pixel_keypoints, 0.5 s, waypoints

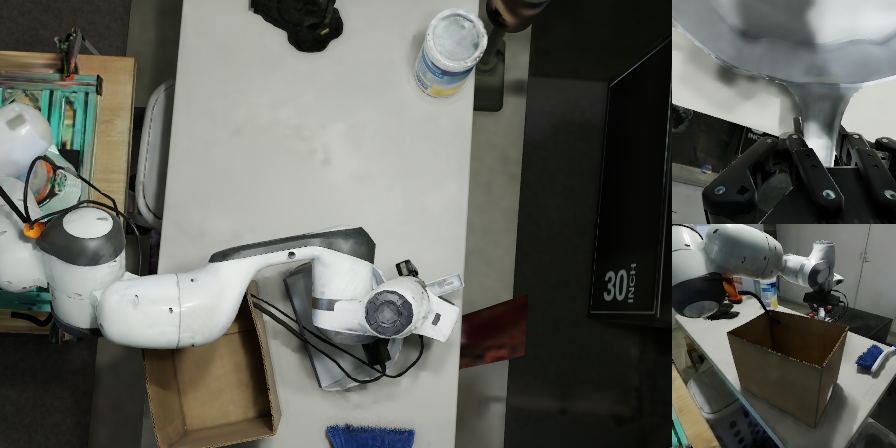R 161 130 1481, 24 0 97, -33 -94 8, 32. Camera 1563, 1 -9 -100

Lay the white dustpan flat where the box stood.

R557442508565444509558433507
